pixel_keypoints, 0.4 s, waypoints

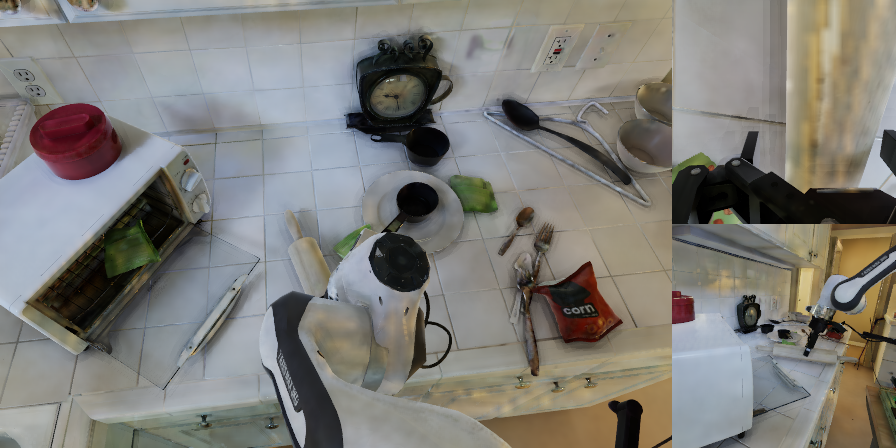R -9 150 776, -22 32 92, -91 27 -32, 88. Camera 763, 0 -54 -84

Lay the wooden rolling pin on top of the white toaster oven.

R508605506517608506463636504
